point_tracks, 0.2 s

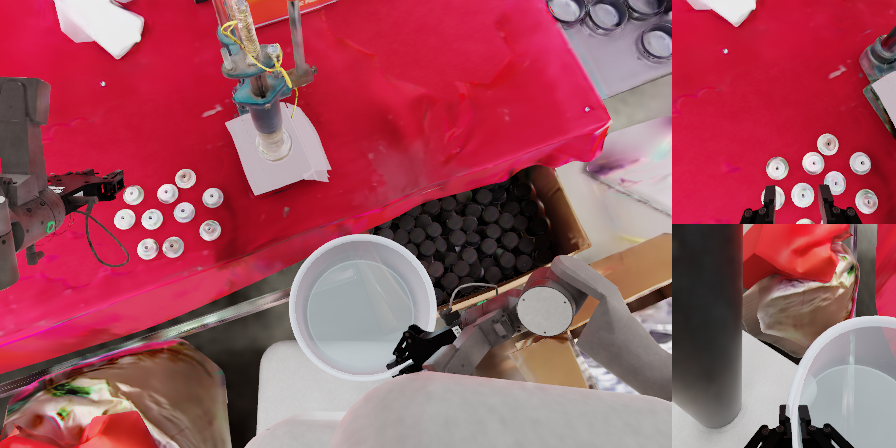R 90 219 862, -70 48 53, -52 -85 9, 6. L -320 -64 779, 10 -32 94, 99 4 -10, 35. Camera 879, 0 -28 -96
0: (459.6, 338.2, 0.799)
1: (399.8, 375.6, 0.861)
2: (390.7, 360.7, 0.863)
10: (52.0, 202.2, 0.666)
11: (121.7, 177.8, 0.776)
12: (83.2, 176.4, 0.782)

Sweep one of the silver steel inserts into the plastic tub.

0: (448.9, 340.3, 0.808)
1: (390.0, 376.6, 0.870)
2: (382.9, 365.4, 0.871)
10: (56.3, 203.7, 0.670)
11: (124.1, 179.7, 0.780)
12: (86.3, 178.6, 0.785)
